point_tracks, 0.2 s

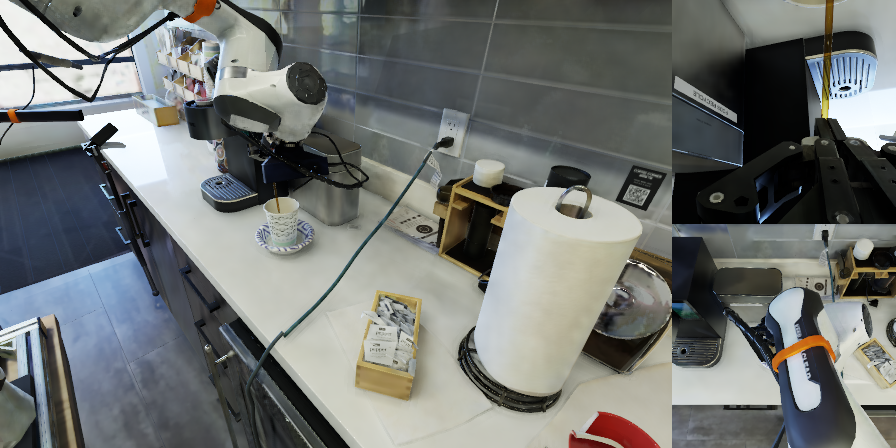R -160 -159 856, -34 17 93, -92 17 -36, 4. Camera 539, 1 -85 -53
0: (279.9, 139.9, 0.744)
1: (275.5, 158.5, 0.860)
2: (265.8, 159.6, 0.851)

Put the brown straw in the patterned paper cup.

0: (284.6, 157.2, 0.752)
1: (278.8, 171.3, 0.868)
2: (270.8, 172.6, 0.861)
